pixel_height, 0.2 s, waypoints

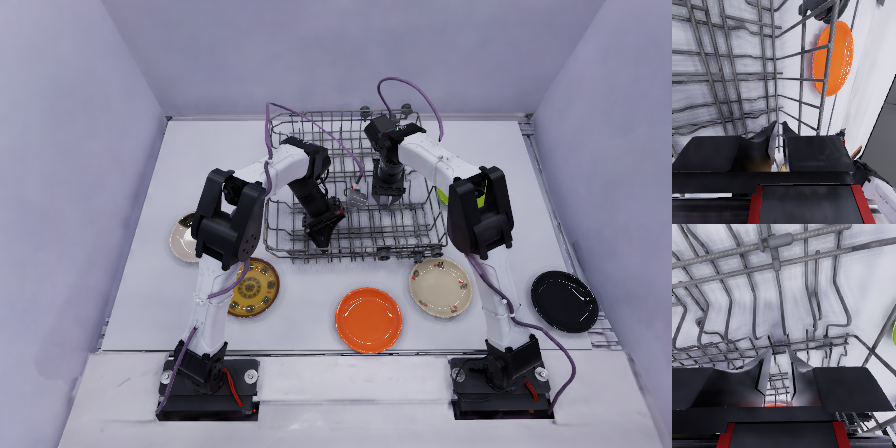R 137 832 558, 3 98 21, 99 -1 -10, 26. L -20 804 408, 50 74 -45, 6 -55 -84, 10. Camera 858, 1 86 50, 100 -1 0

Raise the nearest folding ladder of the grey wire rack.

R387209000494500495499 L325246051500501501501
